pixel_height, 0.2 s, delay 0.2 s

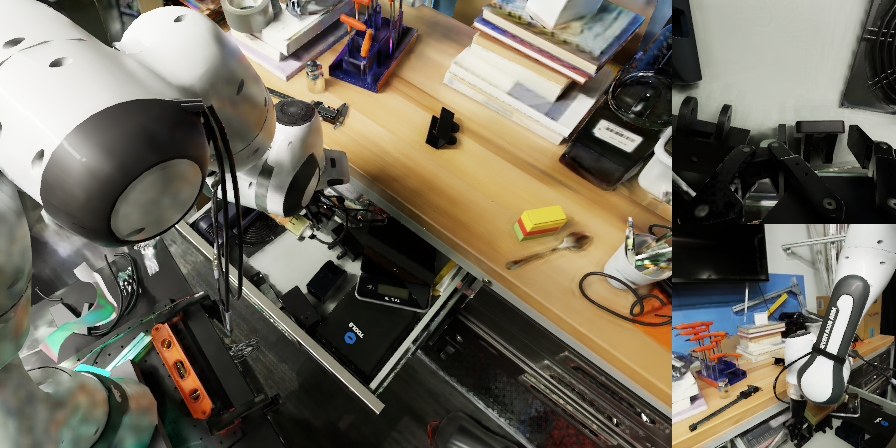R -73 837 458, 0 100 0, -77 0 64, 58. Camera 1052, -1 88 47, 100 2 0

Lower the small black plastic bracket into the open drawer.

R306201293500500500499
